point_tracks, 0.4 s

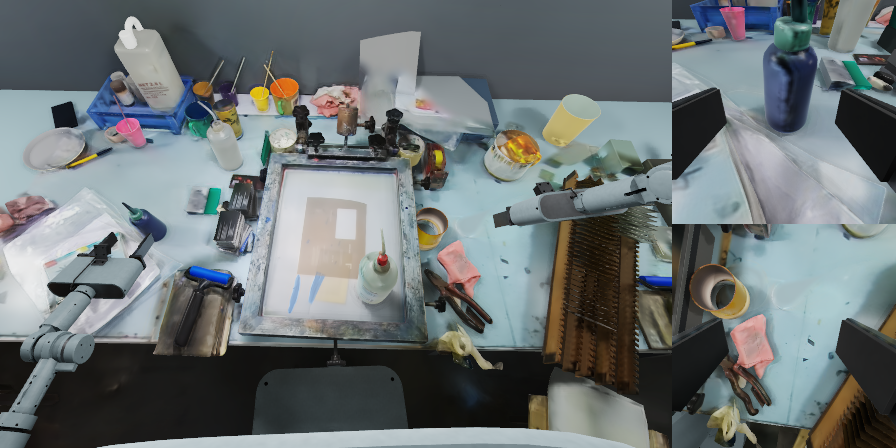R 402 -13 704, -6 13 99, 99 -11 7, 87. L -527 41 821, 2 -59 81, 100 3 -1, 88. Base. Head -2 61. Camera 827, 1 -49 -87
0: (559.9, 208.6, 0.585)
1: (495.6, 220.8, 0.700)
2: (541.9, 215.4, 0.708)
10: (101.9, 273.1, 0.724)
11: (151.6, 240.5, 0.821)
12: (109.8, 239.3, 0.821)
base: (0.000, 0.000, 0.000)
head: (-0.033, 1.064)

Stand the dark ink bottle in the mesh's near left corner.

0: (559.9, 208.6, 0.585)
1: (495.5, 220.8, 0.700)
2: (542.1, 215.3, 0.708)
10: (110.4, 267.9, 0.741)
11: (157.3, 236.5, 0.837)
12: (118.7, 235.2, 0.839)
head: (-0.033, 1.063)
